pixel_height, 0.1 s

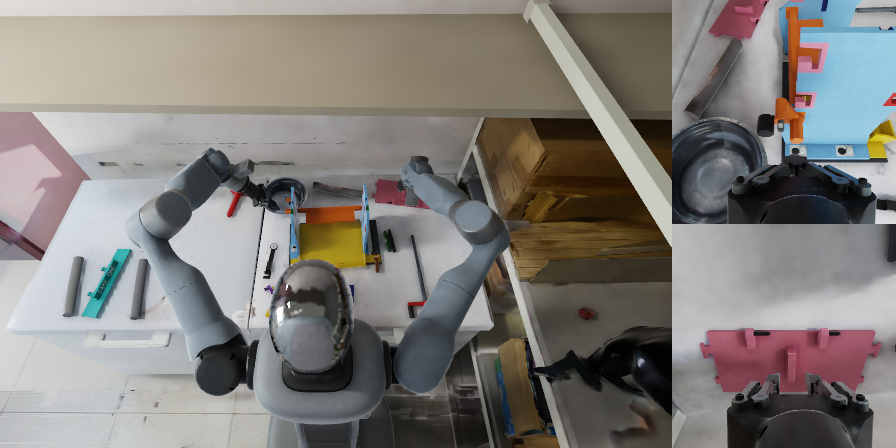R 278 1108 912, 7 87 49, -99 -1 16, 31. L -223 1041 775, 56 83 3, 4 1 -100, 0. Camera 1177, -1 83 56, 100 1 0

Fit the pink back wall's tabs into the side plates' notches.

R406191067501500500501 L278209136500500500500
